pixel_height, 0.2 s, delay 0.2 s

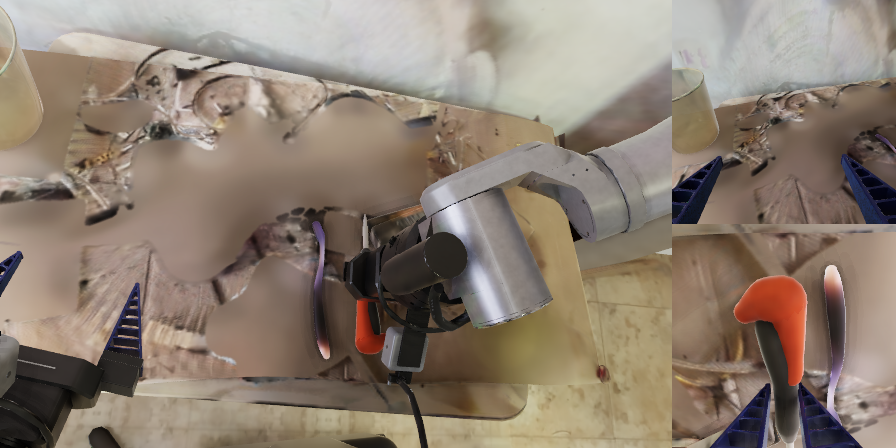R 201 637 127, -2 100 -2, -100 -2 4, 24. L -123 491 96, 21 28 94, 97 2 -22, 103. Camera 694, 23 92 31, 97 -24 0

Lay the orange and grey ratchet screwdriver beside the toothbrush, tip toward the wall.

R365290033501488498476
